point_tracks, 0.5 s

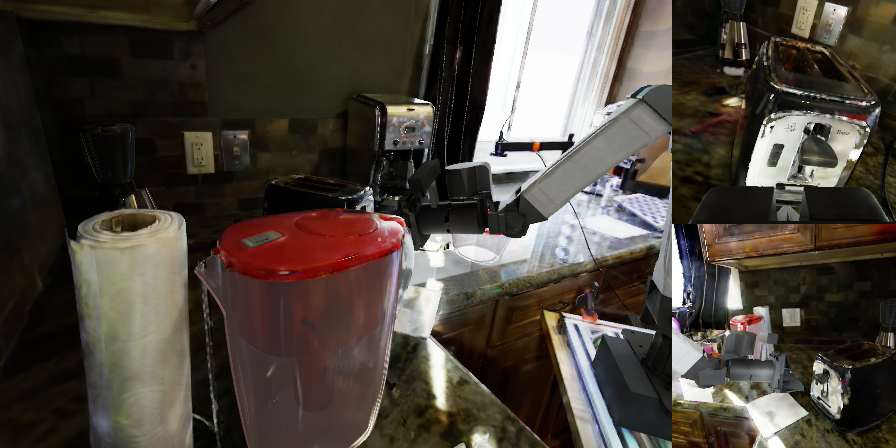R 106 30 752, -81 1 59, 52 -48 71, 0. Camera 401, 4 -93 -37
0: (444.6, 239.4, 0.681)
1: (385.3, 241.0, 0.745)
2: (389.3, 236.1, 0.759)

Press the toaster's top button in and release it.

0: (426.9, 233.3, 0.683)
1: (368.3, 233.6, 0.743)
2: (372.5, 228.7, 0.757)
